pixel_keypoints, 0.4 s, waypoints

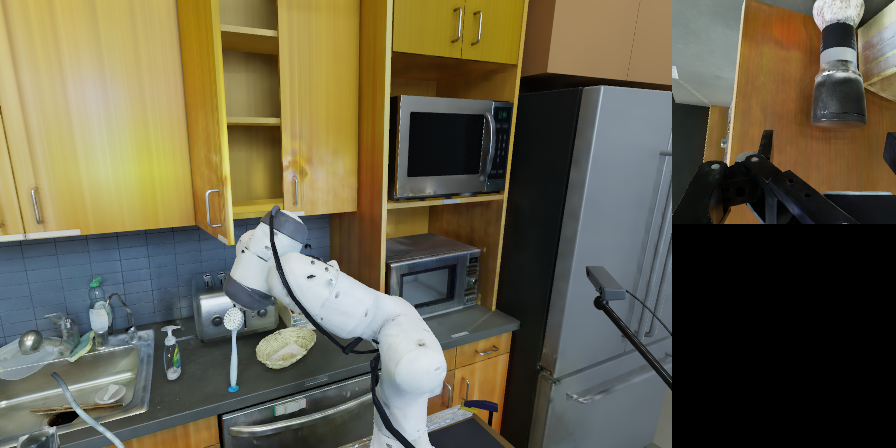R 54 265 1376, 62 39 68, -69 -13 71, 81. Camera 899, 0 -97 -23

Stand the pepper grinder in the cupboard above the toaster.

R490593514518612519501601511
